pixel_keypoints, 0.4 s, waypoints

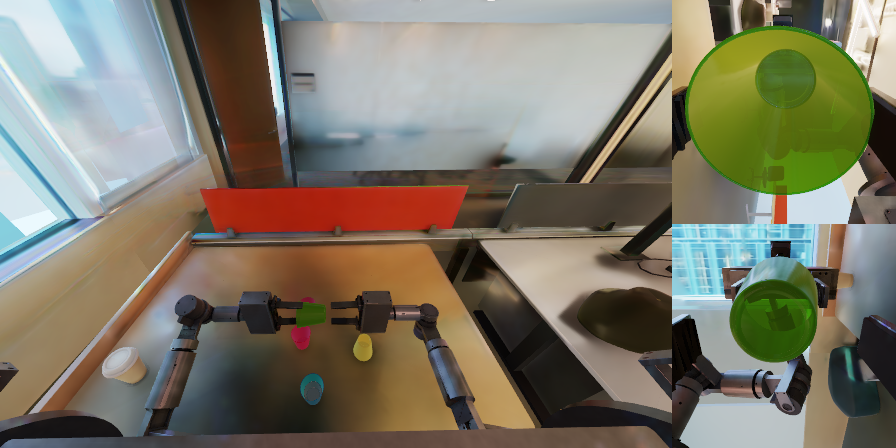R -3 283 684, -100 1 -1, 0 82 58, 78. L -114 282 683, 100 0 2, 1 -82 -58, 77. Base. Camera 933, 0 -82 -58

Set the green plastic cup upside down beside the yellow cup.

R525631485486620493488644485 L426633500463620504465645496
